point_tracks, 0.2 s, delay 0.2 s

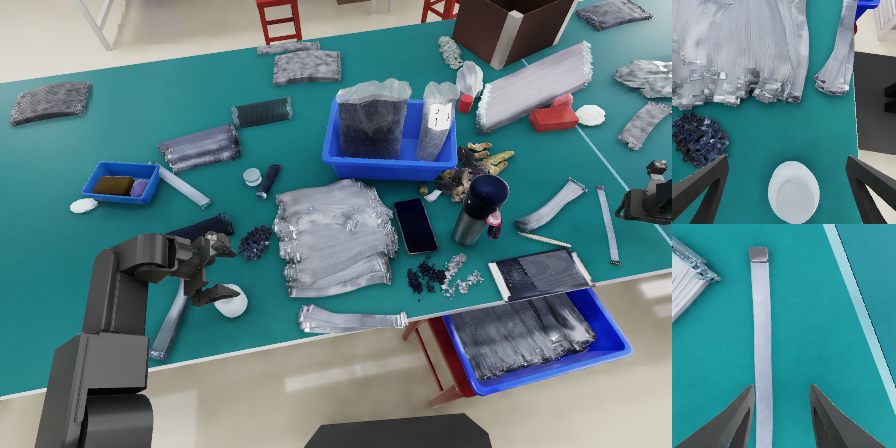R 737 -24 856, 14 22 97, 97 17 -18, 42. L -218 105 716, 63 28 72, 23 82 -53, 90. Base. Camera 795, -4 -53 -85
0: (667.1, 201.2, 0.740)
1: (615.1, 212.7, 0.861)
2: (642.6, 216.6, 0.850)
10: (177.3, 262.0, 0.630)
11: (234.4, 298.0, 0.687)
12: (230.8, 251.2, 0.745)
base: (0.000, 0.000, 0.000)

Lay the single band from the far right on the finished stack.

0: (664.6, 203.0, 0.746)
1: (613.6, 215.5, 0.867)
2: (640.8, 219.5, 0.855)
10: (175.0, 260.0, 0.623)
11: (233.3, 296.1, 0.680)
12: (229.7, 248.7, 0.738)
